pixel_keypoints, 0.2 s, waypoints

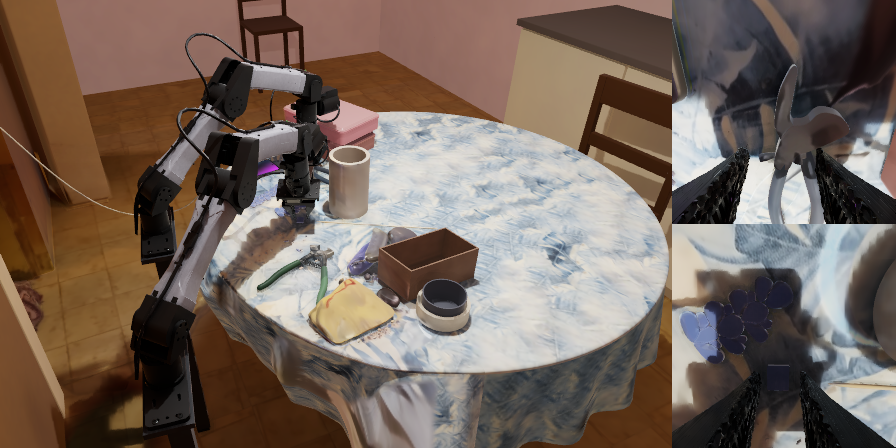R -88 -26 1349, 1 67 74, 100 1 -3, 33. L -83 -171 1563, -2 83 55, 78 -33 53, 55. Camera 770, 0 -82 -57

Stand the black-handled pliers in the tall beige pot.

R462437504453489503477490503 L471357502482408502464419506
